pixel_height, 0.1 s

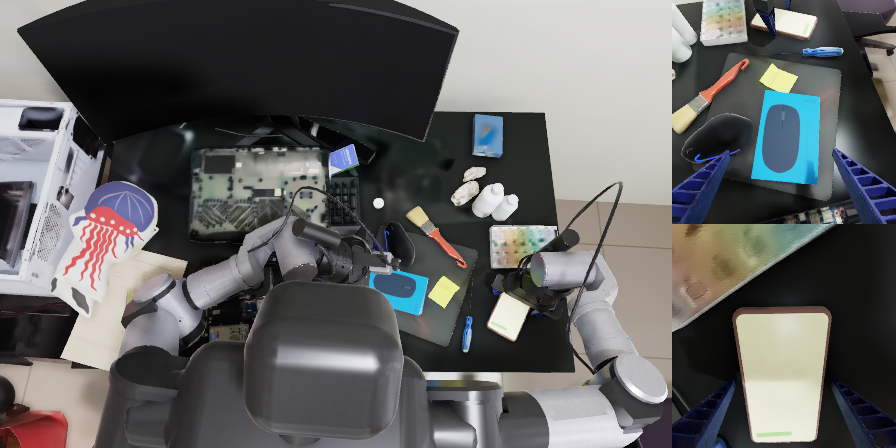R 450 1197 206, 0 100 0, 87 0 -49, 95. L 117 1091 244, 71 70 -5, -12 6 -99, 103. Camera 1210, 1 95 32, 100 -1 0

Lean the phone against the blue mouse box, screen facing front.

R515303012500500500496 L383278118500500500501
